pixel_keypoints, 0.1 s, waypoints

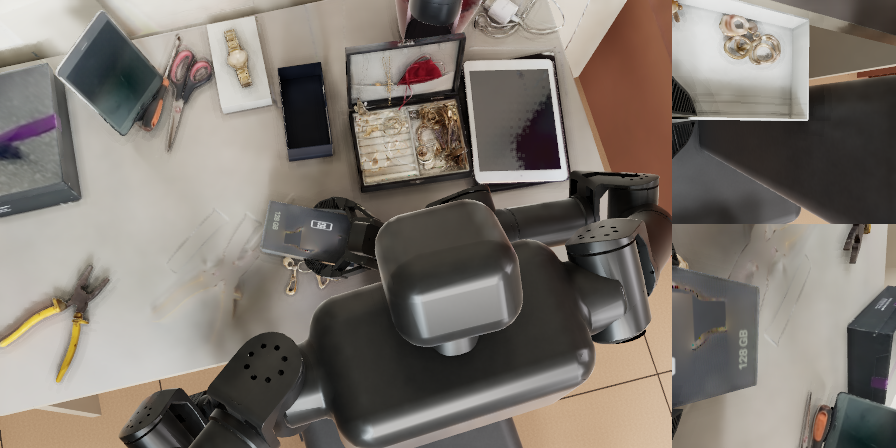R -49 17 1503, -85 -13 51, 20 -98 9, 88. L -64 302 1484, 60 8 80, 22 94 -26, 2. Camera 1497, 0 -26 -97

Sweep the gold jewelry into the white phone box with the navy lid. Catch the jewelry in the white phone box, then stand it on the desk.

R530550498467585497474500498 L418766500466764500463750499
